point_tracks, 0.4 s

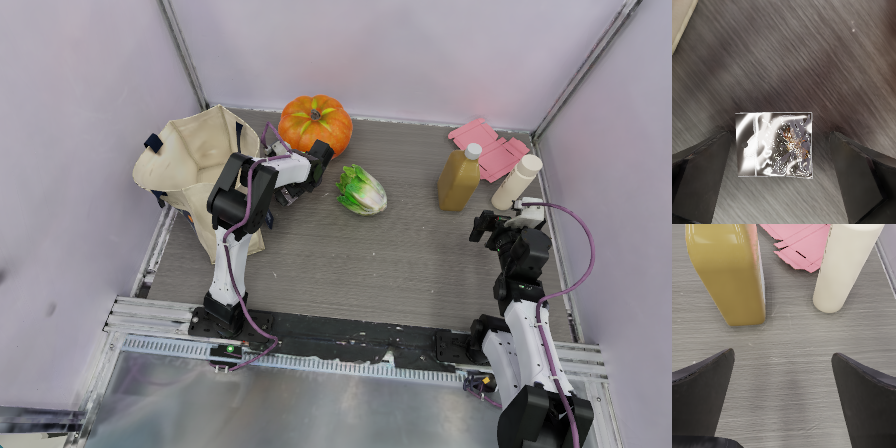R 403 -4 907, 14 -71 69, 99 14 -6, 87. L -143 -107 1100, -53 -8 85, 68 -63 37, 86. Camera 929, 2 -49 -87
0: (504.9, 259.8, 0.825)
1: (474.8, 219.7, 0.911)
2: (517.8, 225.6, 0.904)
10: (307.0, 188.5, 0.998)
11: (301.5, 178.6, 1.119)
12: (276.0, 199.3, 1.080)

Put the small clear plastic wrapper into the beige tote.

0: (504.9, 259.8, 0.825)
1: (474.6, 219.7, 0.911)
2: (518.0, 225.6, 0.904)
10: (306.4, 191.3, 1.000)
11: (295.5, 188.0, 1.114)
12: (282.2, 198.6, 1.092)
